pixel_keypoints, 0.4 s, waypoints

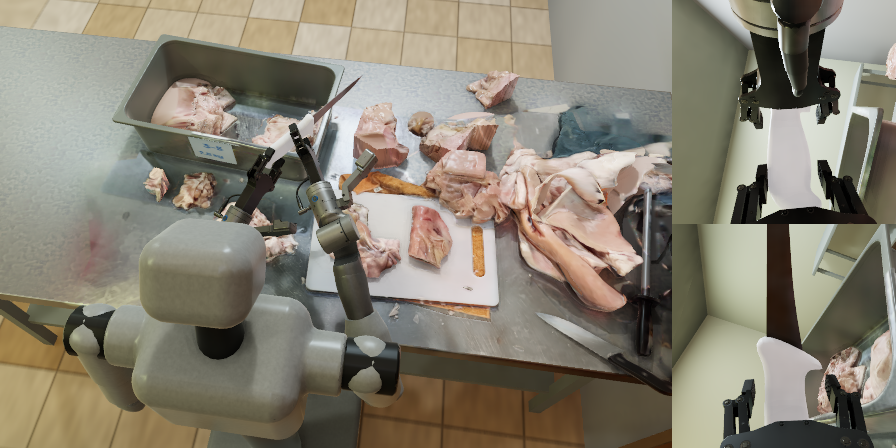R -81 -198 1231, -33 -86 38, 31 29 91, 67. L -138 -148 1232, 50 -86 10, 31 28 91, 48. Camera 1218, 0 -50 -87

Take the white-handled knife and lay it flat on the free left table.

R486441496460361493476387498 L407469502436405487432398519
